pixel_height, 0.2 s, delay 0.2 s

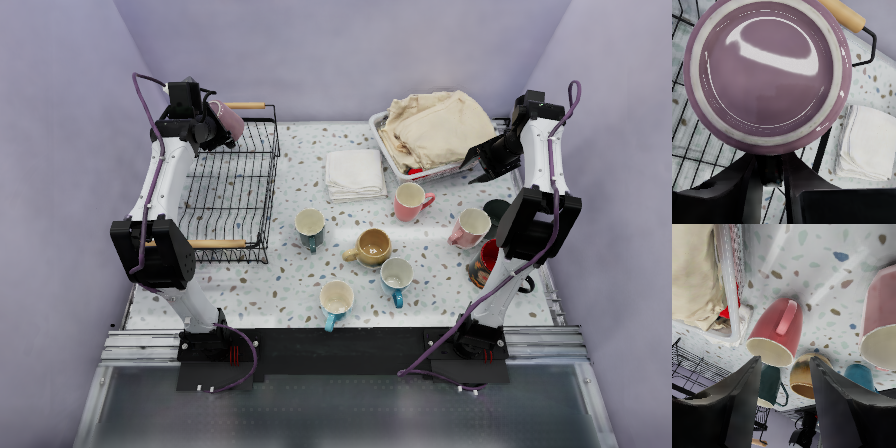R 335 780 582, -20 95 24, 44 31 -85, 42. L -297 716 657, -1 67 75, 86 -37 35, 12. Camera 957, -1 87 49, 100 1 0

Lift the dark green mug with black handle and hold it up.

R488185148481498483499 L206145207481495526488
